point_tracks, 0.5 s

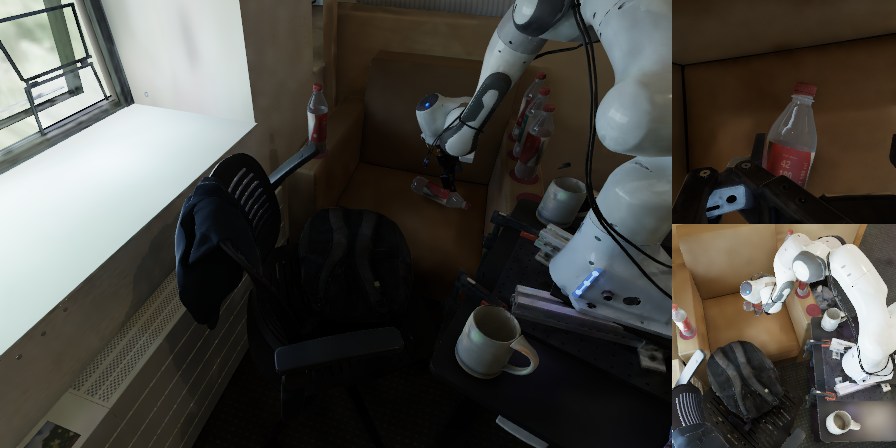R 414 -146 1321, 46 58 68, -37 82 -45, 88. Camera 588, 1 -76 -65
0: (447.9, 157.2, 1.240)
1: (460.5, 169.6, 1.345)
2: (453.3, 193.8, 1.297)

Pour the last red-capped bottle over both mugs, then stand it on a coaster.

0: (448.0, 154.8, 1.279)
1: (457.3, 169.6, 1.388)
2: (443.0, 190.4, 1.348)
